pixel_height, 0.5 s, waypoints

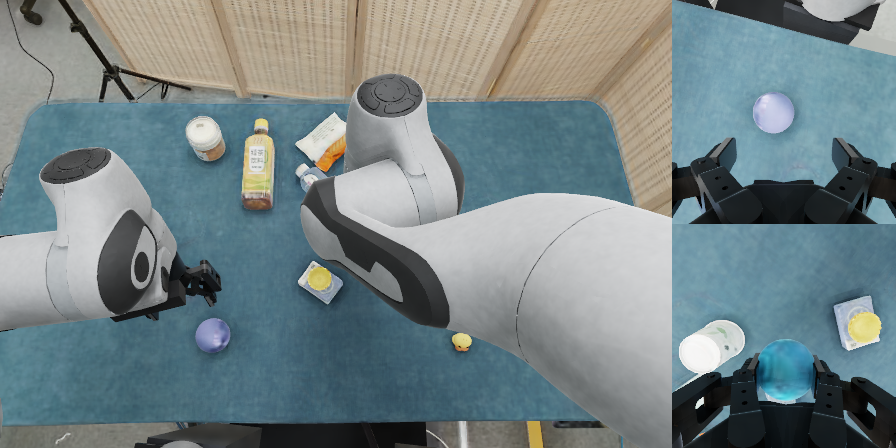R 61 690 288, 0 100 -1, -82 0 -57, 39. L -243 703 132, 7 96 -27, -97 -1 -25, 85. Camera 842, 1 93 37, 100 -1 0

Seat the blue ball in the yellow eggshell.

R328253142500500500461 L183307139500500500501
